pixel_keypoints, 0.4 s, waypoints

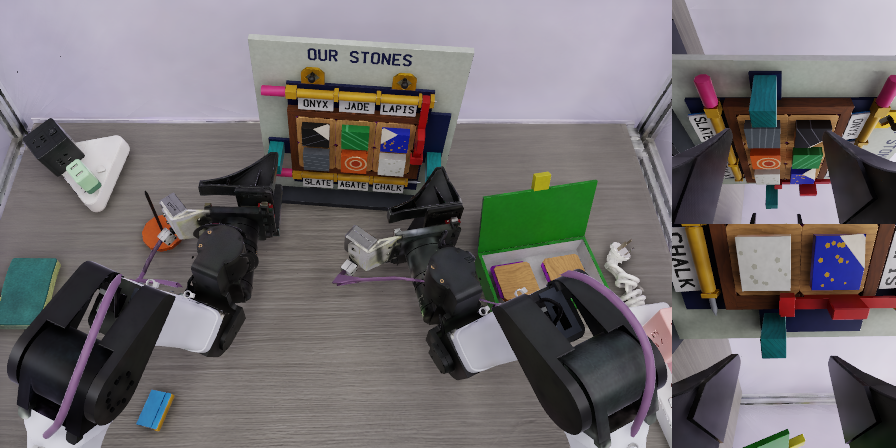R 140 -48 901, -19 -84 51, 1 -52 -85, 72. L -98 -71 909, 3 -85 52, -1 -52 -85, 73. Camera 861, 1 -54 -84

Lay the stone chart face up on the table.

R618543511590471516598412516 L426524520432395527436450519
